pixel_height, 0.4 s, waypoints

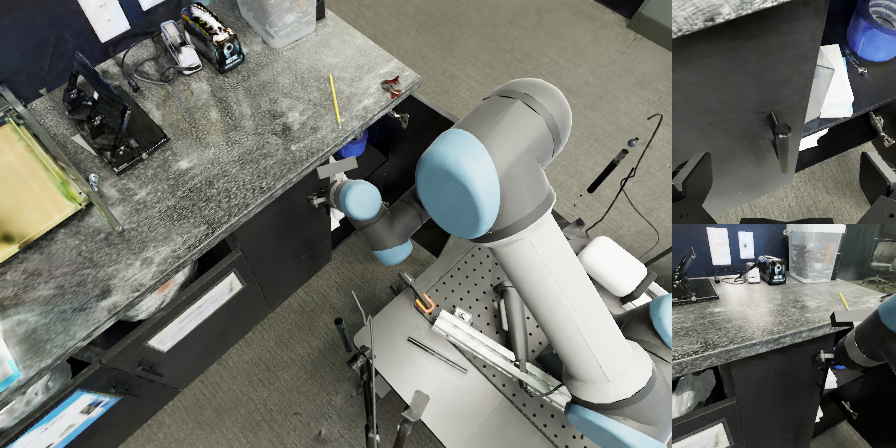R -10 956 572, -21 81 55, 93 0 36, 85. Camera 1231, 0 89 45, 100 0 0

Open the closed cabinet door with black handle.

R330191270500510500460
